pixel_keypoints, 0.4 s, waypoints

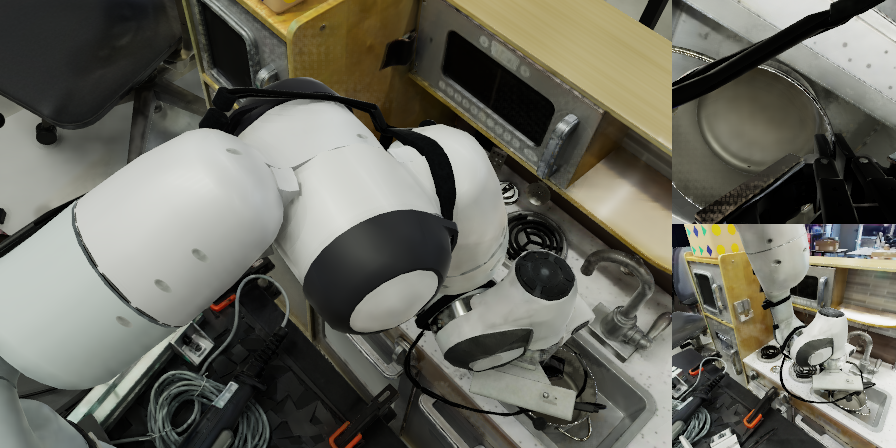R 281 238 1060, 11 54 84, -94 -20 26, 5. Camera 1084, 0 -54 -84

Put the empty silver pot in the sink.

R692680505690727505677722504
